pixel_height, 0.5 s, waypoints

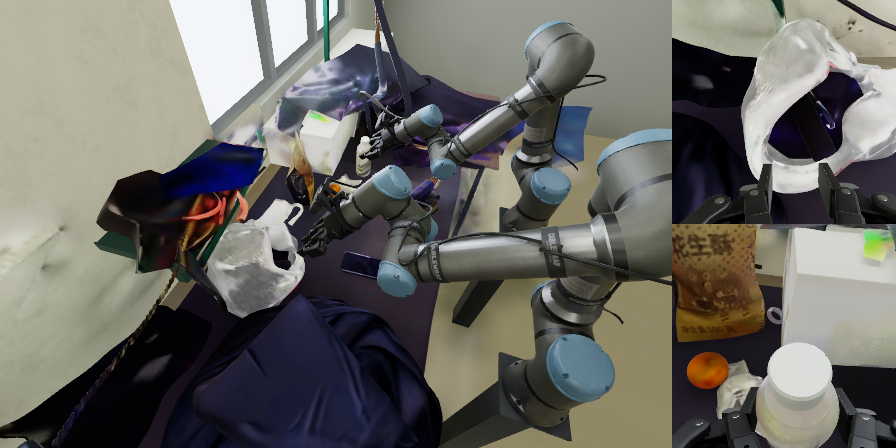R 111 731 1045, -69 65 30, 29 -13 95, 62. L -83 648 503, -68 73 4, 18 12 98, 41. Camera 887, 0 74 67, 100 0 0

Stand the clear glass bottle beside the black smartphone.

R373187158488497502459 L348279313503545488501
